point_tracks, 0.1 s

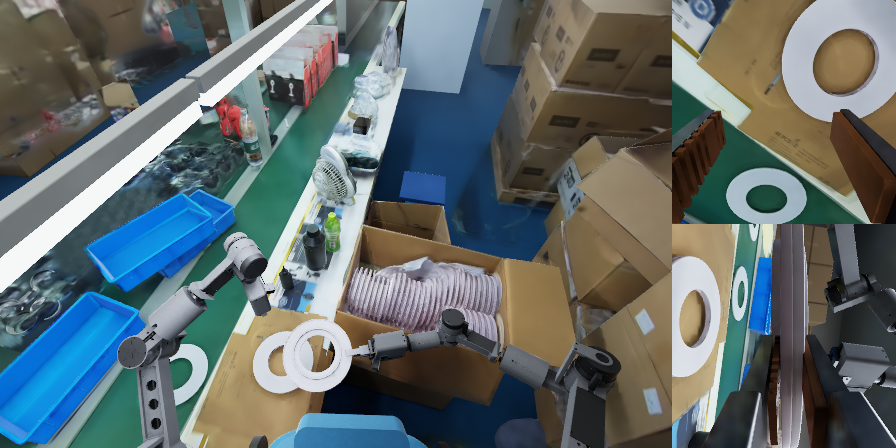R 42 368 897, -99 14 -6, -3 -58 -81, 8. L -226 246 949, 2 68 73, 48 64 -61, 48. Camera 1081, -2 -69 -72
0: (391.8, 346.5, 0.905)
1: (350.6, 354.8, 0.909)
2: (350.7, 352.3, 0.886)
10: (252.4, 284.1, 0.861)
11: (264.6, 315.0, 0.928)
12: (257.2, 297.1, 0.969)

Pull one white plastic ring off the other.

0: (390.4, 350.2, 0.911)
1: (349.2, 356.3, 0.912)
2: (349.2, 353.6, 0.897)
10: (252.4, 284.6, 0.863)
11: (264.7, 315.5, 0.929)
12: (257.2, 297.7, 0.971)
